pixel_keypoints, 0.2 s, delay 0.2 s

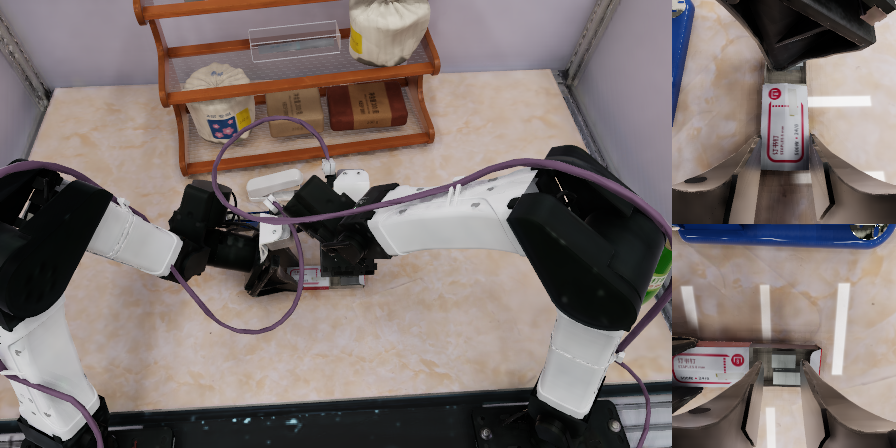R 14 62 810, -3 1 100, 100 -3 3, 29. L -63 82 816, 92 19 35, 5 82 -57, 38. Camera 745, 0 -56 -83

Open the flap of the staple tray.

R512568506497559506524557504 L389557500462596502462554498
